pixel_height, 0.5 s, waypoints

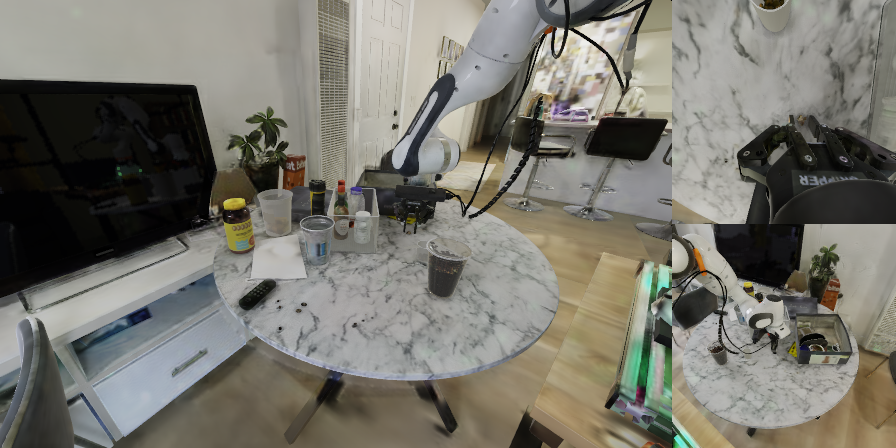R 259 422 808, 0 100 -2, -95 1 30, 31. Camera 442, 0 45 89, 100 0 0

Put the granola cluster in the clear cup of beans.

R410230015502500500486
